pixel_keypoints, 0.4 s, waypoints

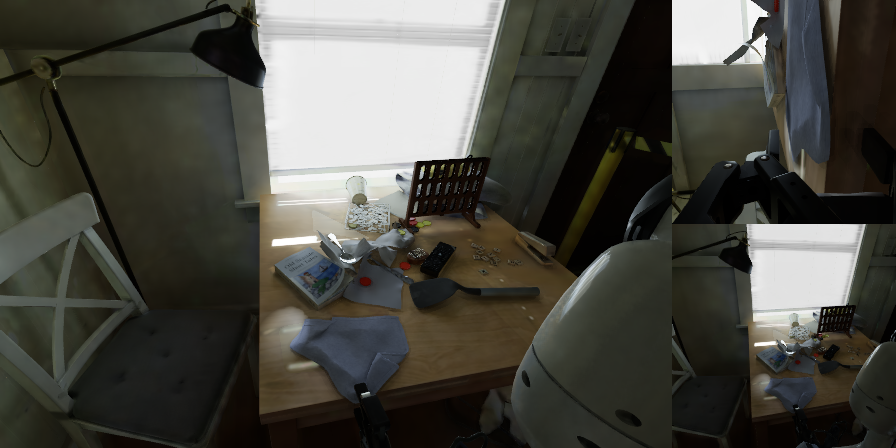R 45 325 583, -27 -40 87, 1 91 42, 64. Camera 591, 3 -85 -52

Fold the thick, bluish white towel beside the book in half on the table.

R550861501525740503524783499
